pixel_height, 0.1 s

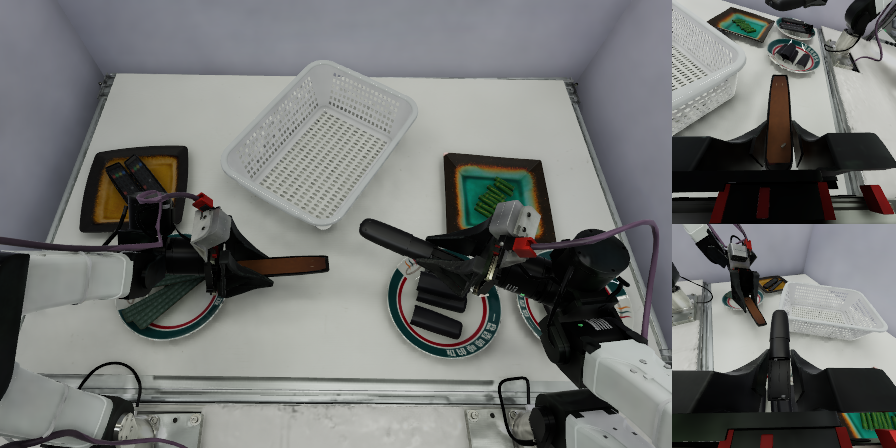R 142 536 242, -90 7 42, 42 -6 91, 32. L -112 626 248, 98 19 6, 10 -18 -98, 35. Camera 707, 1 88 47, 100 -1 0

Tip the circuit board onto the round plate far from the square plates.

R455269144488516498488 L250274088481491501465
